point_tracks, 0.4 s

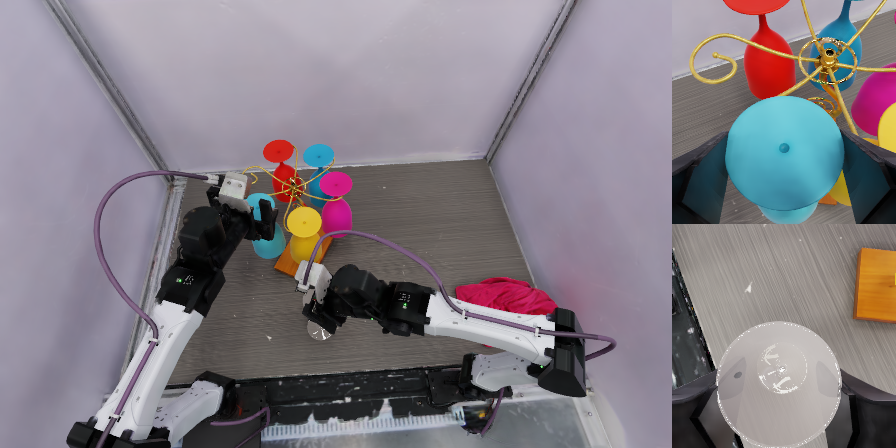R -46 182 773, -78 8 63, 31 -81 49, 52. L -172 -39 765, 29 -69 66, 96 25 -16, 76. Camera 979, -1 -53 -85
0: (359.3, 310.0, 0.698)
1: (309.5, 321.4, 0.756)
2: (320.6, 291.2, 0.791)
10: (230.8, 246.1, 0.686)
11: (277.8, 211.5, 0.758)
12: (237.8, 201.0, 0.773)

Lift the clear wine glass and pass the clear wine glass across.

0: (358.3, 309.9, 0.700)
1: (310.1, 316.9, 0.762)
2: (318.4, 295.0, 0.788)
10: (231.6, 246.7, 0.685)
11: (274.2, 210.5, 0.758)
12: (242.4, 202.3, 0.770)
